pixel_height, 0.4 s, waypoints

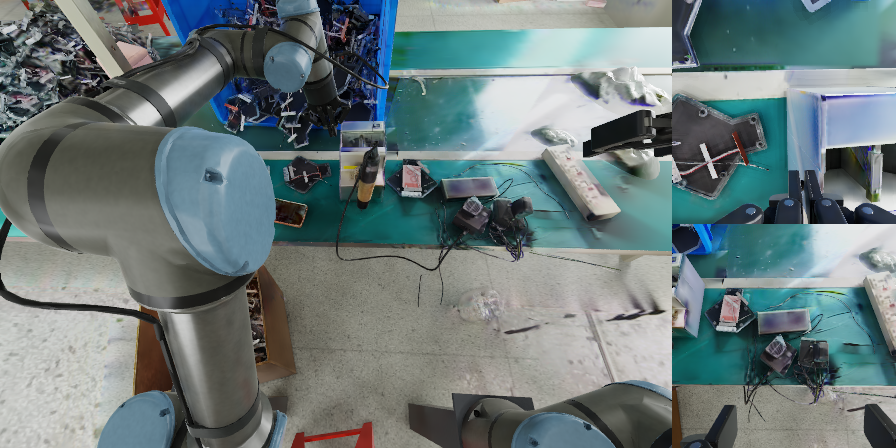R 374 311 285, 2 88 47, 100 -1 -3, 88. L -31 569 618, 18 98 1, 98 -18 -5, 6. Camera 738, -3 87 50, 100 4 0

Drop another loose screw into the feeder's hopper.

L352130181498501497494
